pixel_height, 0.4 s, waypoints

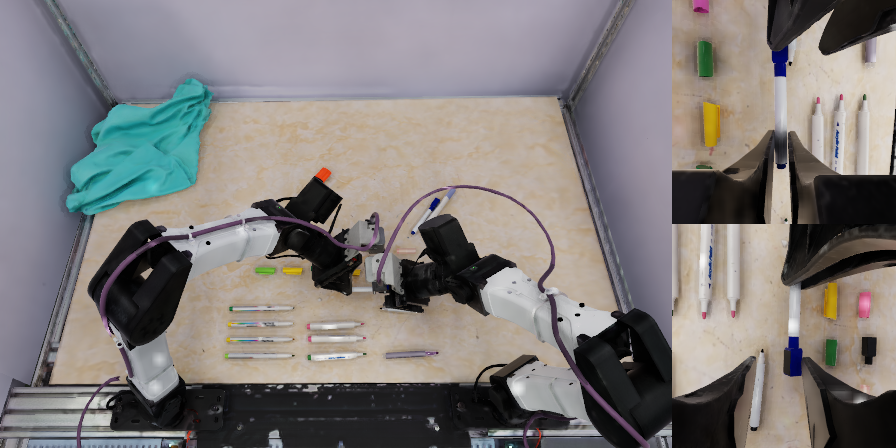R 68 896 353, -77 63 9, -4 -19 98, 38. L -3 903 372, 67 72 -18, 2 -27 -96, 8. Camera 969, -3 87 49, 100 3 0

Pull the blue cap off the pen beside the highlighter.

R387287075503505498500 L351284075501501496492
